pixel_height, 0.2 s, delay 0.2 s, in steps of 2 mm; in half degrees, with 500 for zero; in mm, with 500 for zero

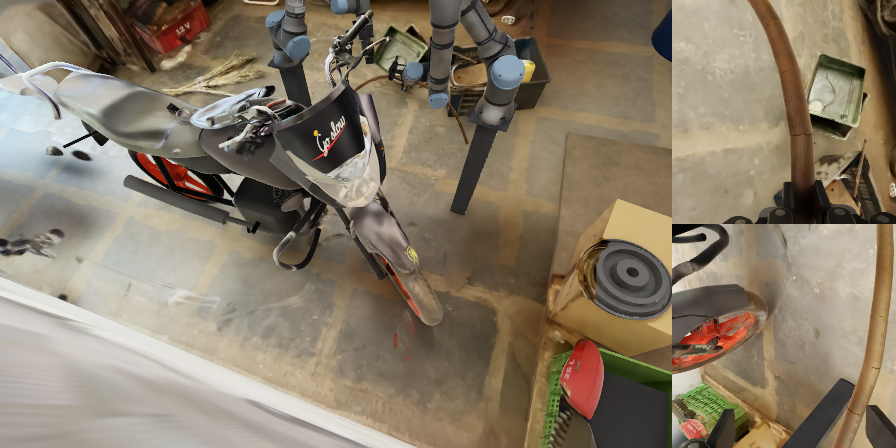R 26 1217 1555, 9 76 -64, 25 60 76, 87. L 200 1273 1489, 0 71 70, 35 -66 67, 16. Camera 2006, -11 88 47, 99 12 0

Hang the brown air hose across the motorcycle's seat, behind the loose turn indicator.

R372063392497501499500 L401081367505498500484
